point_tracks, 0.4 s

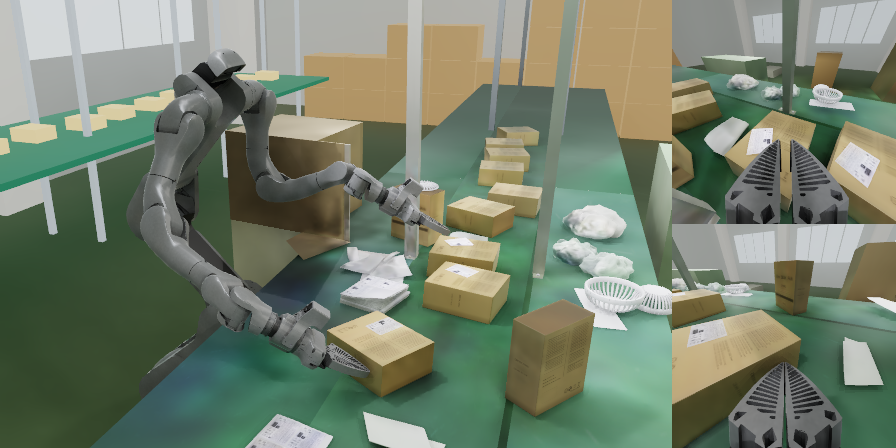R 65 351 1488, 85 48 21, 4 33 -94, 0. L 359 22 2076, 85 46 25, 10 33 -94, 17. Camera 893, 0 -94 -34
0: (320.0, 349.6, 1.464)
1: (363.0, 369.7, 1.498)
2: (363.6, 374.4, 1.479)
10: (414.7, 213.8, 2.046)
11: (446.0, 232.5, 2.058)
12: (443.2, 228.7, 2.093)

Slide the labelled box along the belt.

0: (336.0, 346.8, 1.476)
1: (378.1, 366.9, 1.510)
2: (379.0, 371.6, 1.492)
10: (402.5, 216.9, 2.029)
11: (434.0, 237.4, 2.024)
12: (433.8, 234.2, 2.052)
